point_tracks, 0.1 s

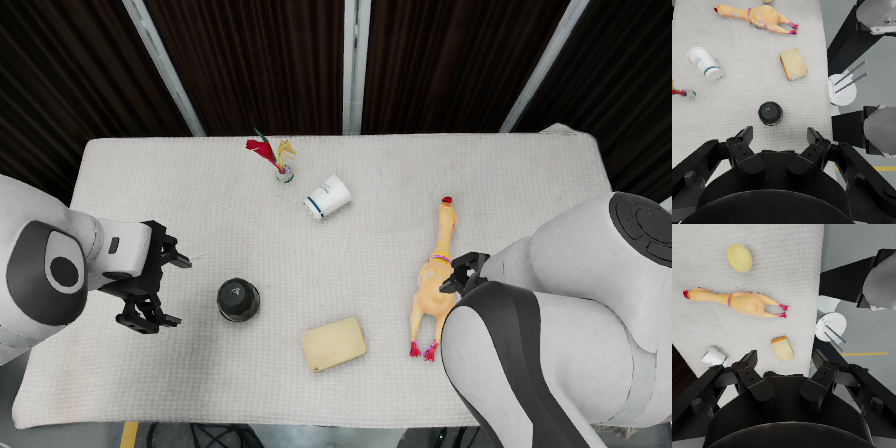R 157 136 625, -24 41 88, -5 90 -43, 85. L -247 108 710, 38 41 83, -4 90 -42, 85. Camera 885, 0 -41 -91
0: (496.9, 299.1, 0.520)
1: (446.7, 285.4, 0.648)
2: (451.1, 360.3, 0.603)
10: (120.8, 267.8, 0.610)
11: (173.4, 325.6, 0.687)
12: (186.1, 261.3, 0.732)

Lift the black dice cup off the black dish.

0: (478.3, 294.8, 0.530)
1: (427.6, 281.2, 0.657)
2: (430.7, 354.7, 0.612)
10: (122.3, 265.5, 0.635)
11: (179.0, 320.3, 0.708)
12: (190.4, 257.9, 0.752)
